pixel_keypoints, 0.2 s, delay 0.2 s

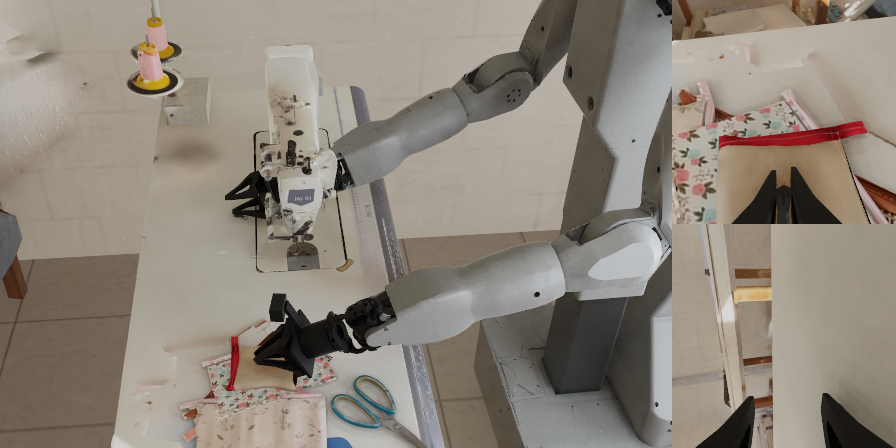R -219 -44 1794, -95 29 8, 27 72 64, 41. L -129 229 1442, -88 32 36, 10 -61 78, 9. Base. Camera 1129, 0 -78 -63

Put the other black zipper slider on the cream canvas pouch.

R451446503393454502404488504 L483678503424699500422713505 B500500500
